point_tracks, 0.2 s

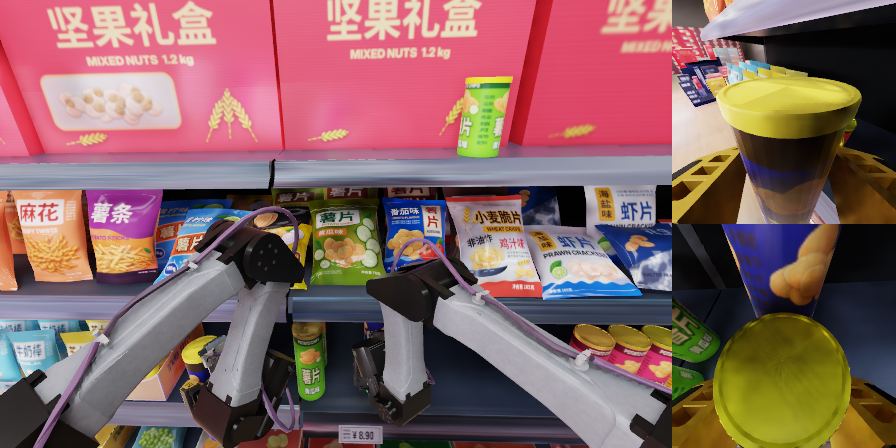R 103 351 777, 8 13 99, 100 2 -8, 62. L -254 299 632, -72 -9 69, 68 -30 67, 68. Camera 385, -2 -91 -40
0: (380.8, 383.9, 0.659)
1: (361.0, 364.7, 0.781)
2: (394.4, 366.5, 0.774)
10: (240.3, 401.3, 0.549)
11: (229.5, 359.8, 0.661)
12: (188.2, 386.9, 0.602)

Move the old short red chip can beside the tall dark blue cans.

0: (381.1, 388.9, 0.657)
1: (365.1, 368.7, 0.780)
2: (394.3, 371.0, 0.771)
10: (240.4, 401.3, 0.549)
11: (227.1, 361.3, 0.657)
12: (190.9, 385.1, 0.606)
